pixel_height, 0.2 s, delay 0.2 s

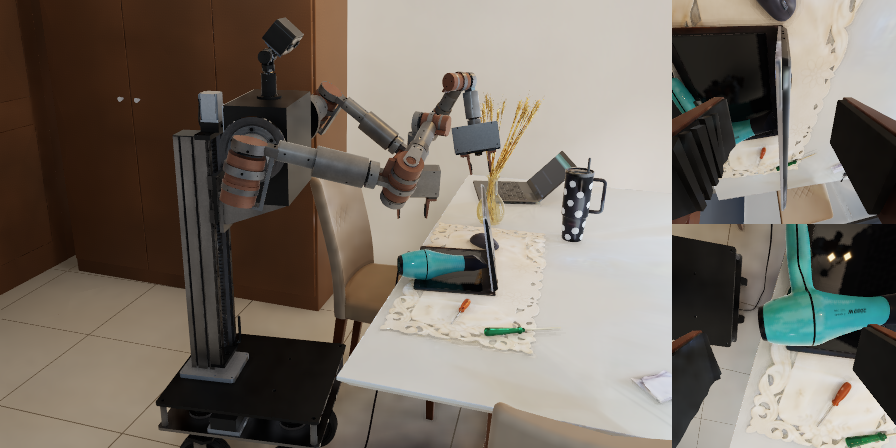R 223 654 1887, 1 99 17, 100 0 0, 72. L 461 583 2102, 14 95 -29, 96 -20 -18, 51. Base. Camera 873, 0 34 94, 100 0 0

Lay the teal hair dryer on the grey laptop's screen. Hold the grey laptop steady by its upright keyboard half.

done
